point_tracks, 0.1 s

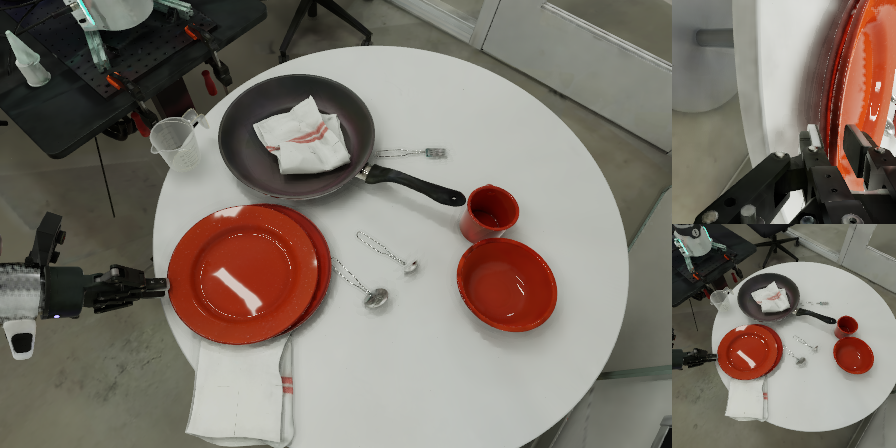R -296 107 719, 76 5 64, 57 -52 -64, 24. Camera 741, 1 -46 -89
0: (76.2, 291.8, 0.642)
1: (155.0, 293.5, 0.733)
2: (163.1, 282.6, 0.705)

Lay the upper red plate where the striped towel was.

0: (74.7, 290.9, 0.642)
1: (153.7, 293.1, 0.734)
2: (162.4, 280.0, 0.701)
